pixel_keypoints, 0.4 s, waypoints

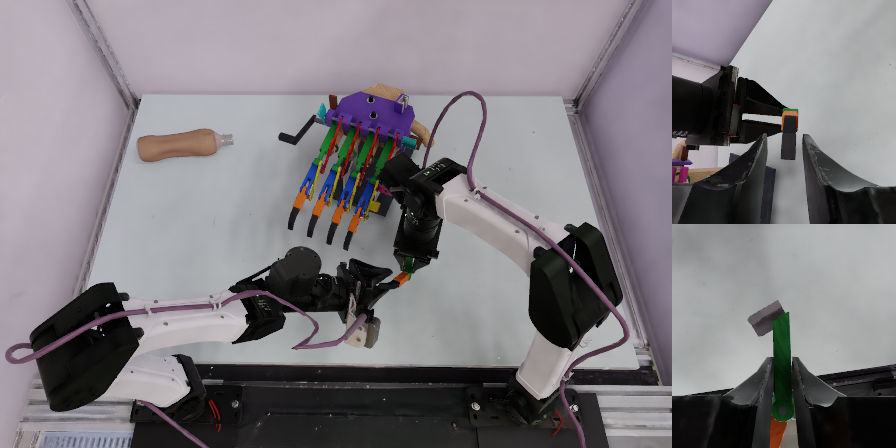R 140 76 947, 2 42 91, 96 25 -14, 13. L 85 103 870, 96 2 27, -12 92 36, 26. Camera 958, -1 -51 -86

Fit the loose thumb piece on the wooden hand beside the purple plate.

R584525498571560497581563498 L472590500536610503541572502
